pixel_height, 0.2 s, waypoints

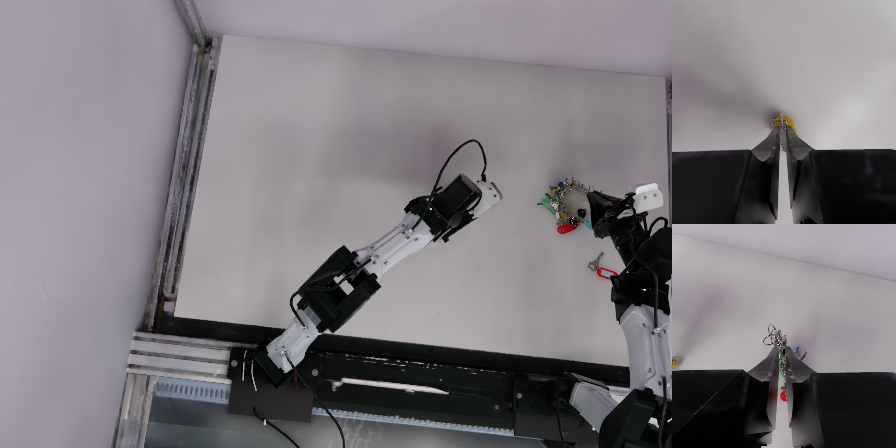R 516 1163 335, -24 23 94, 97 1 25, 2. L 252 1326 323, 48 84 26, 50 -2 -87, 3. Camera 1369, 0 97 23, 100 0 0

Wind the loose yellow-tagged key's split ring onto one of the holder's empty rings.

R597196207500500500498 L443225033481502535497
